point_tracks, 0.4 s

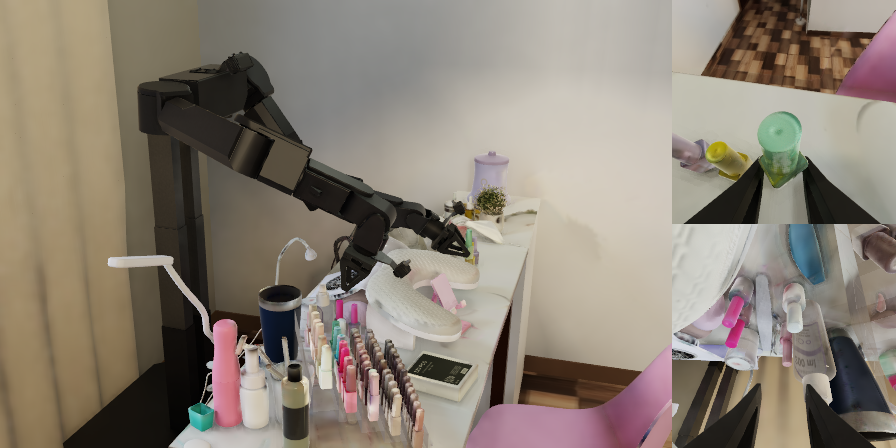R 27 127 1635, -37 82 43, -30 33 -89, 33. L 353 74 2058, 82 56 6, -16 35 -92, 29. Camera 848, 0 -94 -34
0: (370.4, 237.5, 1.583)
1: (352.1, 277.8, 1.659)
2: (345.1, 287.8, 1.611)
10: (429.6, 226.3, 2.050)
11: (465.6, 254.6, 2.035)
12: (465.7, 247.7, 2.081)

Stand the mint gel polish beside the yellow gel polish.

0: (365.8, 263.3, 1.592)
1: (348.7, 302.0, 1.669)
2: (340.3, 312.3, 1.621)
10: (427.6, 242.8, 2.072)
11: (462.3, 269.7, 2.073)
12: (462.4, 266.8, 2.092)
